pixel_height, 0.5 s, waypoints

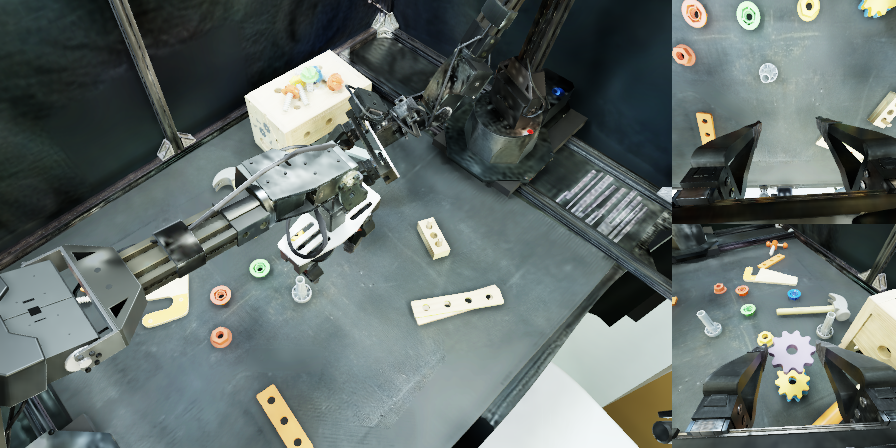R -16 669 544, -86 39 -34, -37 0 93, 53. L -7 639 352, -5 100 4, 71 1 71, 62. Camera 765, 0 84 55, 100 0 0

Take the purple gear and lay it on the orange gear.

R328173092500502498460 L331263125500500500501
